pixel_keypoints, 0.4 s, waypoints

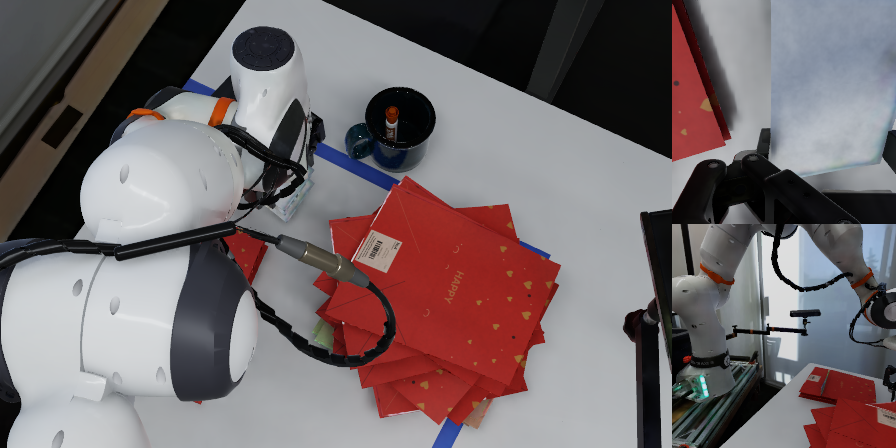R -69 -60 1323, 3 39 92, 63 -72 29, 82. Camera 1251, 0 -40 -91

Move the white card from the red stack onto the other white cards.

R448378517439458520466417511
